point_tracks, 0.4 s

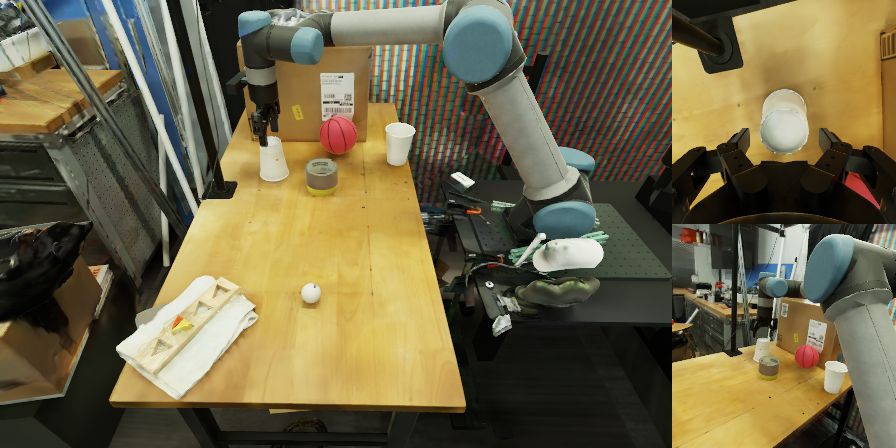R -185 -245 1034, 0 75 67, 22 -65 73, 78. Camera 627, 0 -75 -66
0: (263.8, 93.7, 0.954)
1: (263.0, 144.6, 0.998)
2: (275.4, 127.9, 1.070)

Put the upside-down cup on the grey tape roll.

0: (264.9, 100.8, 0.968)
1: (264.2, 150.8, 1.012)
2: (276.4, 133.8, 1.083)
